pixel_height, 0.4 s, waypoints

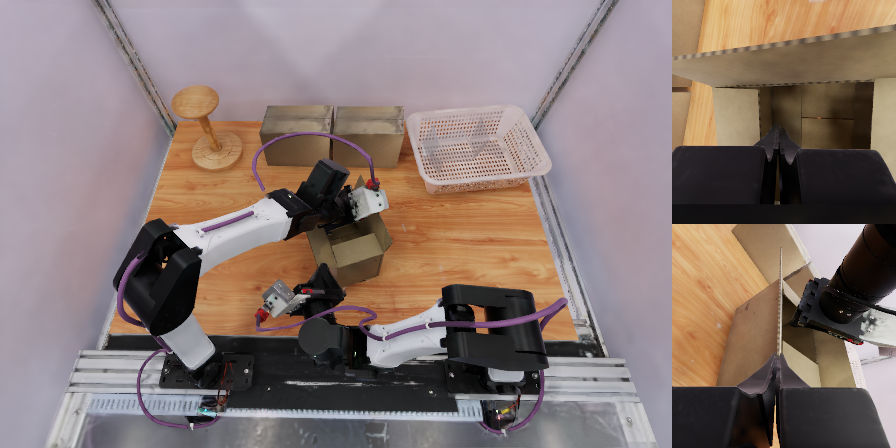R -42 698 304, -26 5 97, 58 -79 20, 2. L 10 733 456, 54 72 44, 25 37 -90, 0. Camera 859, -1 86 51, 100 2 0

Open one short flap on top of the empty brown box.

R321268161500500502498 L341195166482501494500
